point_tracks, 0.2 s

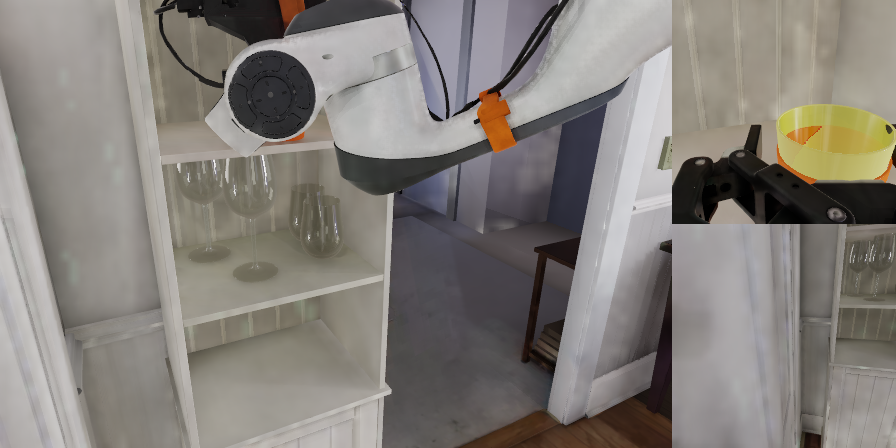R -83 -217 696, -10 -34 94, 99 -4 9, 89. Camera 631, 0 -94 -35
0: (278.7, 81.3, 0.584)
1: (242.4, 77.6, 0.691)
2: (316.3, 76.4, 0.701)

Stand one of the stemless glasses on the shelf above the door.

0: (280.8, 61.5, 0.573)
1: (243.9, 59.3, 0.680)
2: (319.0, 58.6, 0.690)
